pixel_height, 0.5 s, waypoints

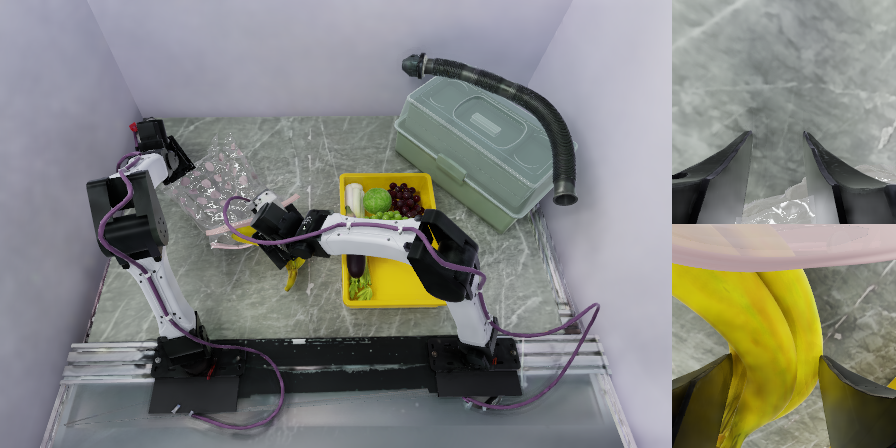R -100 870 454, -32 79 53, 73 -15 67, 64. L -409 887 687, -22 74 64, 82 -22 53, 40. Camera 942, 1 86 51, 100 -1 0

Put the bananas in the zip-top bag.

R289246070500500498523 L181172054499500499501
